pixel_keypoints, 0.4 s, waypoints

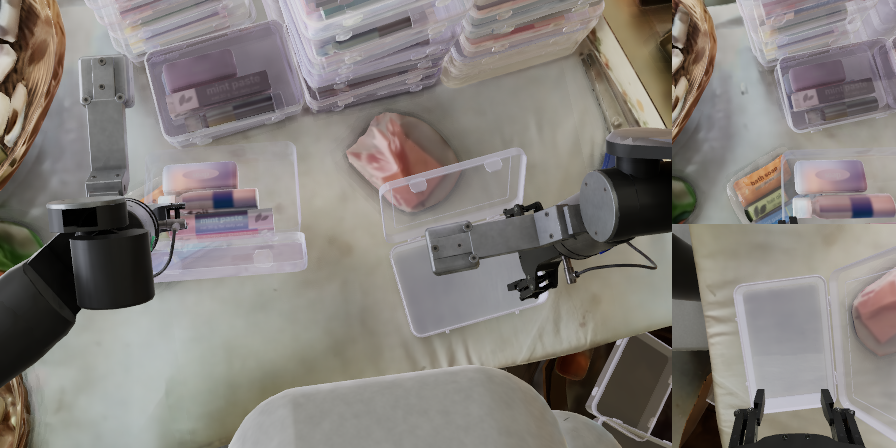R 189 34 1068, -20 21 96, -14 -97 18, 54. L -191 -11 1026, -4 -11 99, 100 -9 3, 3. Camera 1142, 0 -19 -98

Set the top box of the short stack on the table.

R723515500681596500671501500 L321632524349651519332650520
